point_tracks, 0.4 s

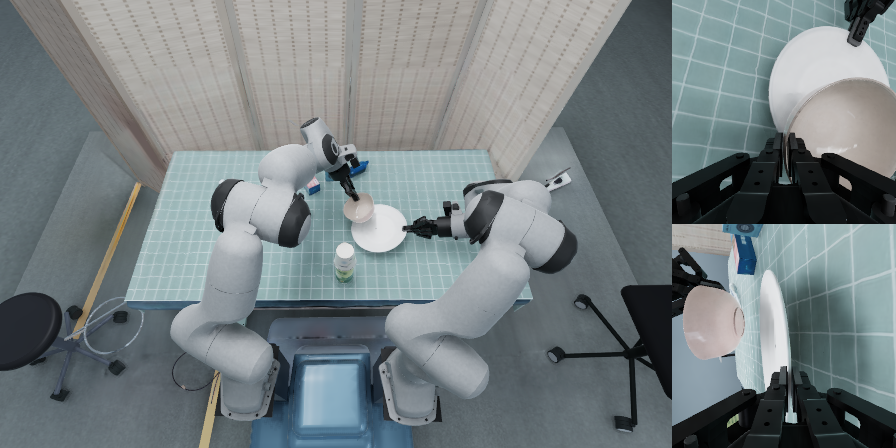R 263 19 1285, -91 7 40, 38 52 77, 3. L 70 -104 1302, 47 66 59, 11 62 -78, 5. Camera 1188, 0 -51 -86
0: (441.8, 227.0, 1.236)
1: (407.2, 227.5, 1.276)
2: (408.6, 230.8, 1.294)
10: (339.9, 171.8, 1.232)
11: (355.3, 197.8, 1.292)
12: (354.3, 194.2, 1.312)

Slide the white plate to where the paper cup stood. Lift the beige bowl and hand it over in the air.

0: (434.5, 226.4, 1.261)
1: (402.7, 230.7, 1.322)
2: (405.0, 233.2, 1.335)
10: (334.0, 177.2, 1.238)
11: (357.6, 199.0, 1.279)
12: (357.4, 196.0, 1.295)
